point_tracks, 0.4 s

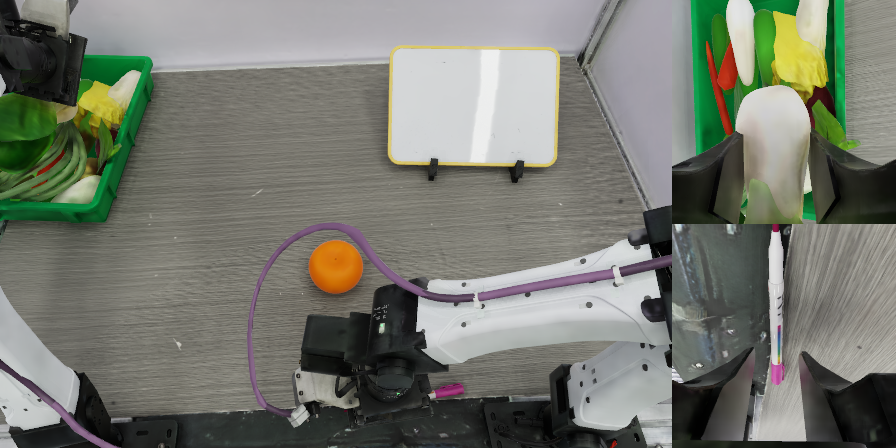R 94 227 672, 0 55 83, -17 -82 54, 36. L -428 -213 768, -14 -29 95, 95 23 21, 43. Camera 723, -1 -54 -84
0: (418.6, 365.1, 0.572)
1: (411.6, 415.2, 0.657)
2: (401.3, 373.0, 0.688)
10: (21.0, 87.3, 0.655)
11: (78.3, 90.5, 0.775)
12: (34.2, 78.7, 0.762)

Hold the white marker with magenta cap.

0: (421.3, 368.4, 0.583)
1: (416.0, 416.1, 0.669)
2: (406.0, 375.3, 0.699)
10: (21.0, 112.1, 0.620)
11: (58.2, 97.7, 0.730)
12: (43.0, 94.0, 0.724)
